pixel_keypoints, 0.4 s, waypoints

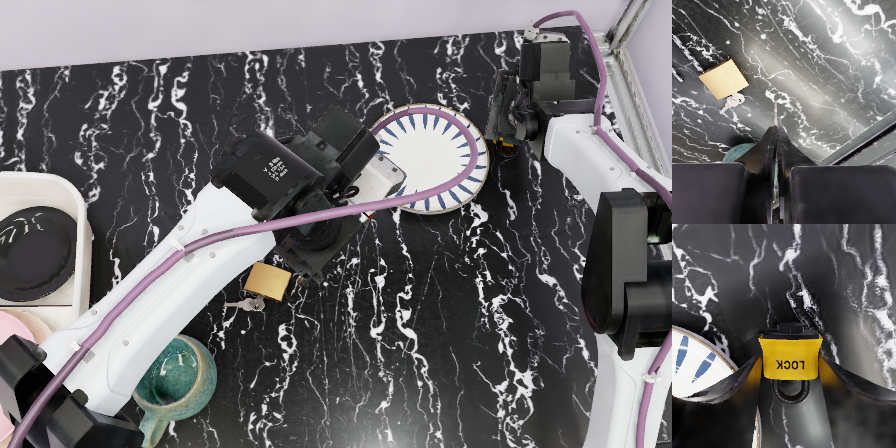R 279 -152 956, 12 -28 95, 98 16 -7, 47. L -27 50 730, 21 25 95, 70 63 -32, 2. Camera 847, -1 -42 -91

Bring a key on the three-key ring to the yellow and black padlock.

R696362467675350471688353474 L449529500483568501472554499
